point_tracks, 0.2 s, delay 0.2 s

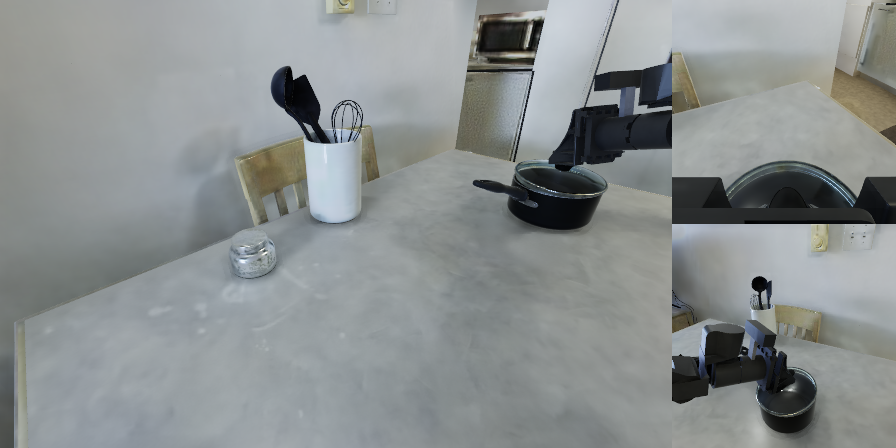R 462 -131 667, -24 -18 95, 97 -14 21, 32. Camera 360, -4 -87 -50
0: (624.4, 159.6, 0.552)
1: (550.5, 161.3, 0.661)
2: (571.5, 158.6, 0.673)

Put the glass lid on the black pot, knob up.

0: (625.2, 165.9, 0.553)
1: (552.5, 166.1, 0.662)
2: (571.0, 163.7, 0.672)
